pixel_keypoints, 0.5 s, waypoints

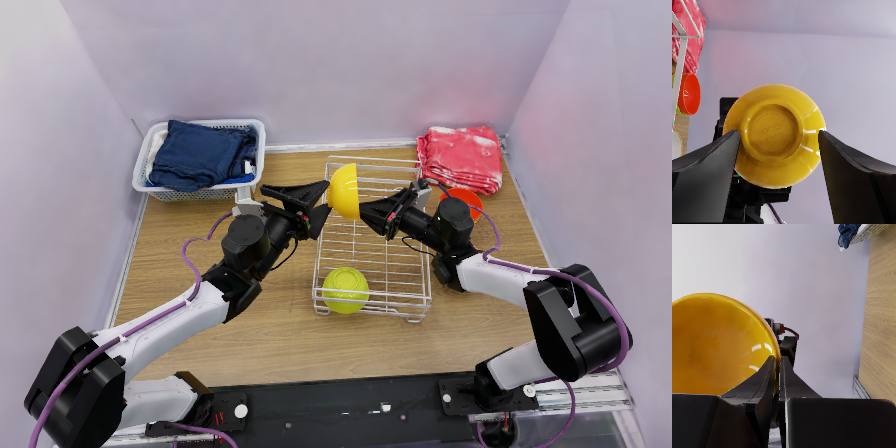R 48 -35 794, -82 -50 29, -6 57 82, 5. L -27 -54 741, 46 -75 47, -8 -57 -82, 66. Camera 896, 0 -56 -83

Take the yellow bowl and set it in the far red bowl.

R618485472565453519567461511 L407533544445447527454489531
